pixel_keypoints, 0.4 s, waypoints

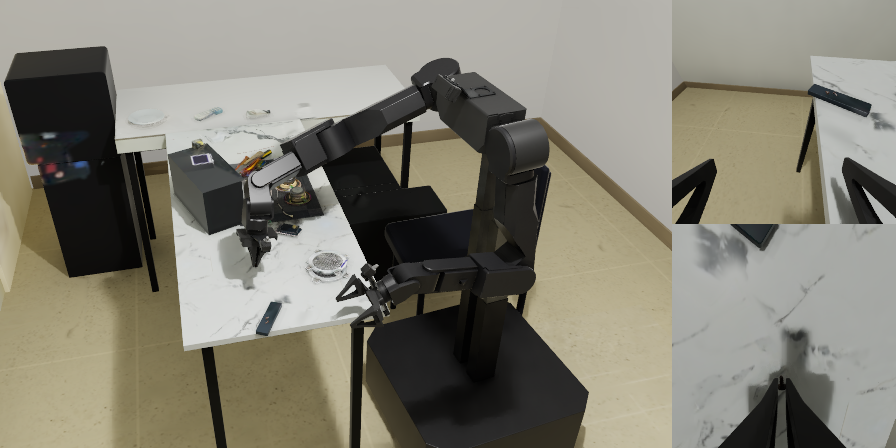R -223 106 1884, -9 93 36, -93 4 -36, 6. L 28 217 1699, -88 47 -6, -34 -55 76, 99. Camera 1213, 0 -83 -56

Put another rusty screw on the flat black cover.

R434519473431585461425582466 L553596499
